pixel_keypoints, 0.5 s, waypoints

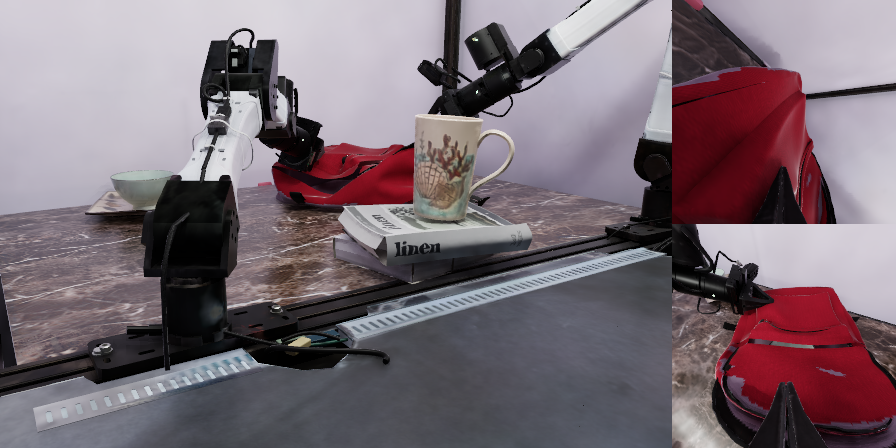R 179 -194 1185, -74 40 54, 50 -21 84, 4. L -36 -152 1273, 44 11 89, 34 -94 -5, 0. Camera 269, -1 -97 -25

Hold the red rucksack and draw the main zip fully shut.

R642314503588362505592360501 L452379501480395503477409502
